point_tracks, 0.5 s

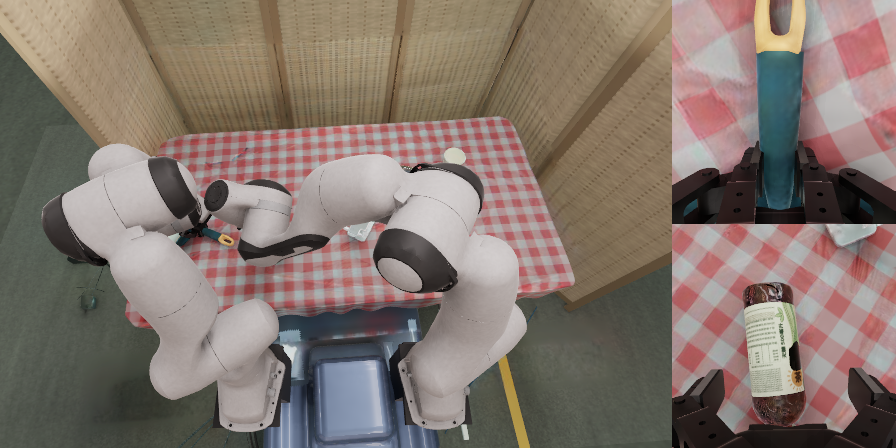R -157 13 1085, 29 22 93, 64 68 -36, 85. L -443 19 1234, 0 46 89, -39 82 -43, 19. Camera 1120, 0 -47 -88
0: (262.4, 218.8, 0.974)
1: (271.5, 216.3, 1.104)
2: (292.7, 241.1, 1.067)
10: (188.7, 211.8, 1.127)
11: (198.3, 234.6, 1.225)
12: (204.6, 225.0, 1.242)

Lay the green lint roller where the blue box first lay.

0: (253.5, 227.4, 0.985)
1: (263.4, 222.7, 1.115)
2: (286.1, 245.8, 1.079)
10: (188.5, 211.6, 1.127)
11: (199.7, 232.1, 1.229)
12: (203.0, 227.1, 1.238)
